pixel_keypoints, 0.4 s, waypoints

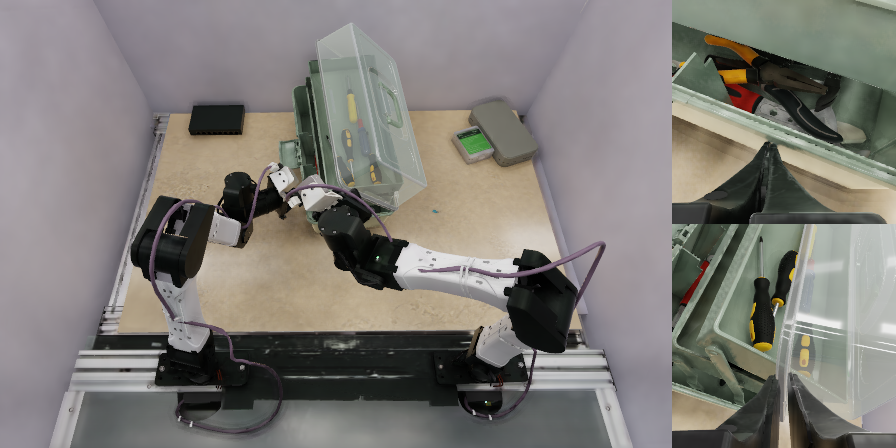R 32 -65 862, -11 -76 64, 70 -52 -49, 5. L -86 -77 1055, 82 -37 43, 52 78 -33, 0. Camera 972, 0 -48 -88

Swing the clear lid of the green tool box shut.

R495534552490474547493465548 L425480500
